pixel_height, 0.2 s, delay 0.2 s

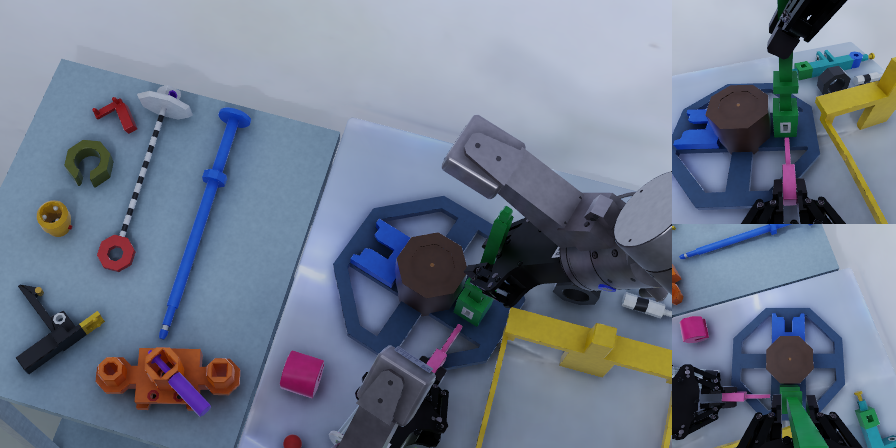R 136 893 360, -42 86 29, 56 -1 83, 23. L 89 997 286, 50 46 73, 83 -1 -56, 12. Camera 1031, 0 91 41, 100 0 0

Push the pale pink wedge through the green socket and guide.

R506259164500500500501 L432366037497499502488
